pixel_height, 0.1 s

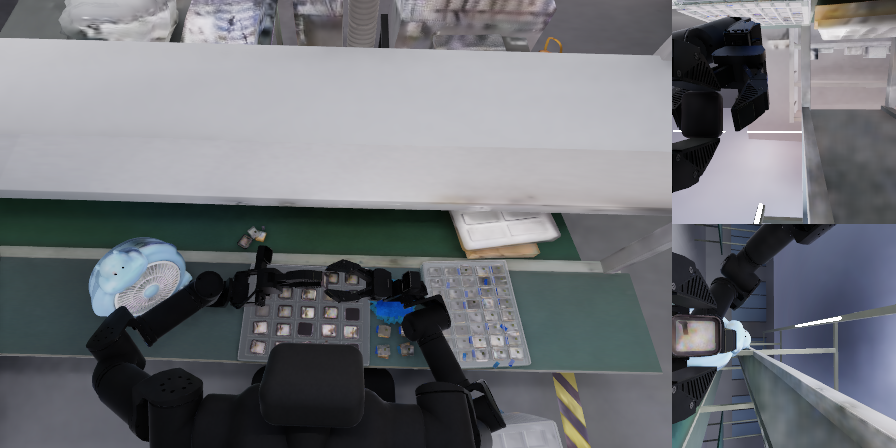R -8 945 264, -95 -30 2, 2 0 100, 56. L -29 952 268, 97 -26 -2, -26 -97 0, 45. Camera 1157, 1 91 41, 100 -1 0

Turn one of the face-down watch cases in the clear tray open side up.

R329280213500500500497 L321279205500500500493
